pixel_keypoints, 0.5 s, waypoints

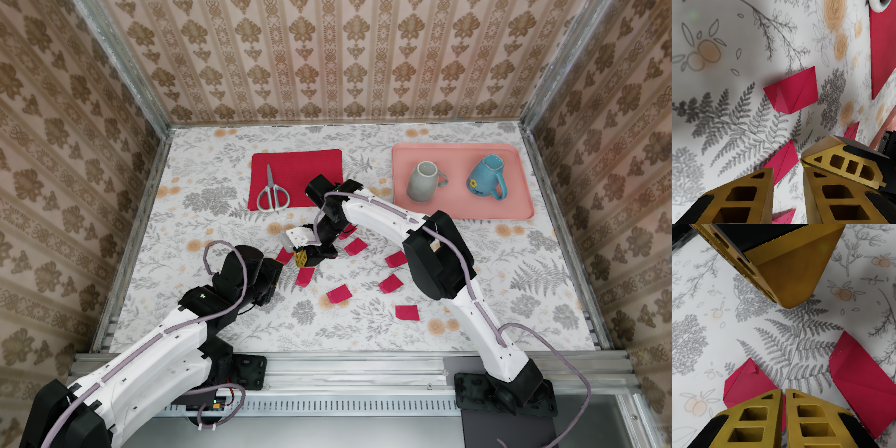R -86 96 888, -59 71 37, -55 -70 47, 0. L -141 113 850, 33 -15 93, 33 -90 -27, 14. Camera 851, -2 -50 -87

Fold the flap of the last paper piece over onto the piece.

R486493497455537511453527511 L396585520432557513426578516
